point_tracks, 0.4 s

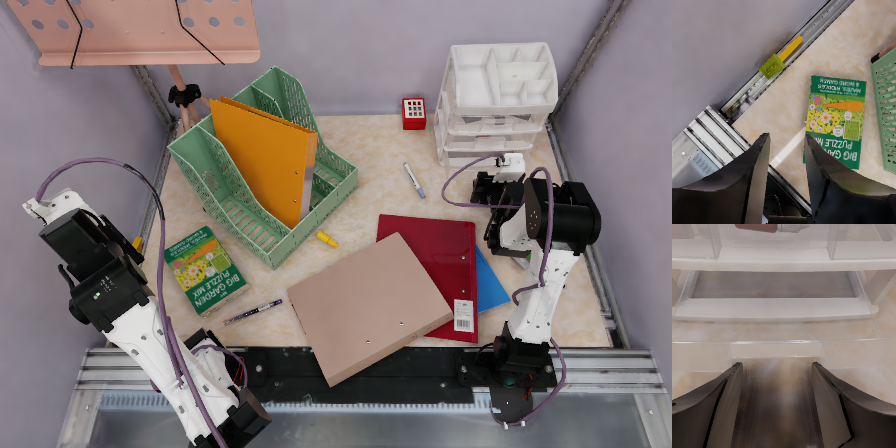R 405 -115 1099, 4 -76 65, 100 1 -6, 62. L -397 59 734, -54 -21 81, 72 -62 32, 30. Camera 937, -4 -50 -87
0: (497.9, 214.3, 1.021)
1: (472.6, 180.6, 1.101)
2: (504.1, 180.6, 1.096)
10: (120.7, 278.8, 0.636)
11: (125.0, 248.4, 0.742)
12: (100.0, 266.5, 0.726)

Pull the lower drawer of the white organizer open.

0: (500.6, 219.9, 1.008)
1: (470.6, 186.1, 1.090)
2: (509.2, 185.9, 1.085)
10: (120.6, 278.8, 0.636)
11: (124.9, 248.4, 0.742)
12: (100.2, 266.4, 0.726)
